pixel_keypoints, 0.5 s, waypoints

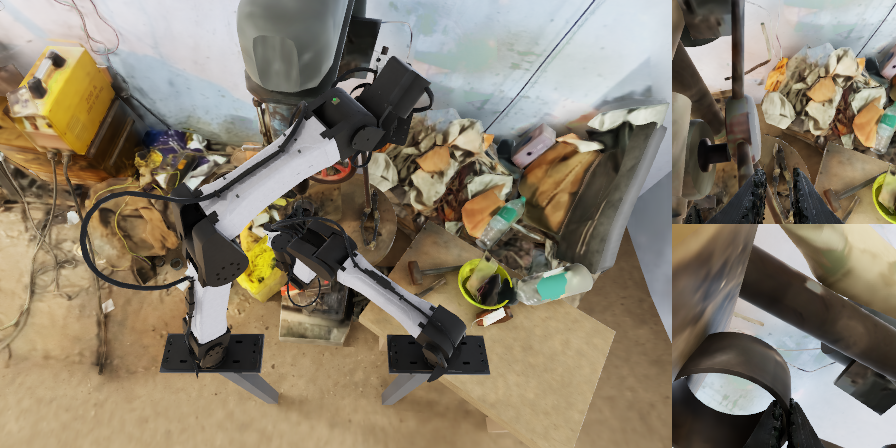R -113 -44 1139, 13 -84 52, -47 -51 -72, 6. L 94 -207 715, 22 -38 90, 96 25 -13, 16. Camera 1338, 0 -51 -86

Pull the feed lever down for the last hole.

R459530499466481497466476501 L542352500557341501541335499
